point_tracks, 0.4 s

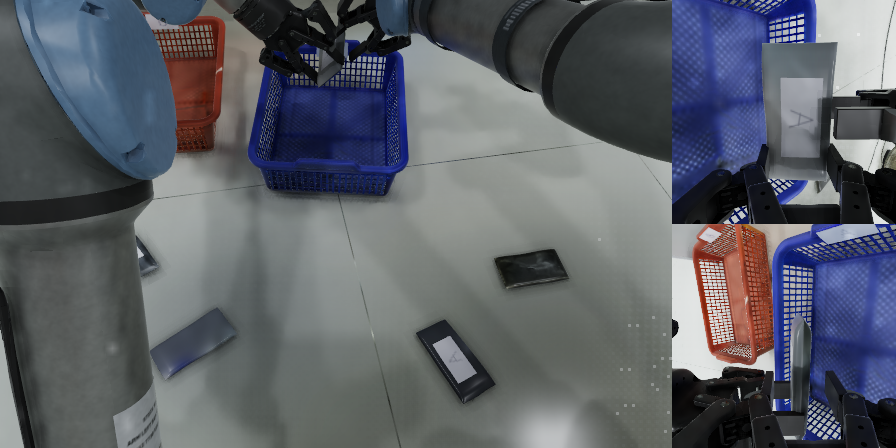R 14 -303 849, -72 39 58, 70 45 56, 45. L -14 -261 842, 69 45 56, 72 -39 -57, 50. Camera 703, 2 -60 -80
0: (400.3, -1.6, 0.779)
1: (330.5, 31.9, 0.830)
2: (357.1, 56.9, 0.867)
10: (272.9, 18.9, 0.775)
11: (342.7, 55.8, 0.822)
12: (313.0, 79.4, 0.862)

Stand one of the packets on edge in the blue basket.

0: (394.0, 4.2, 0.787)
1: (333.8, 44.9, 0.850)
2: (343.7, 54.1, 0.863)
10: (272.8, 18.7, 0.775)
11: (333.8, 62.6, 0.833)
12: (321.2, 72.7, 0.850)
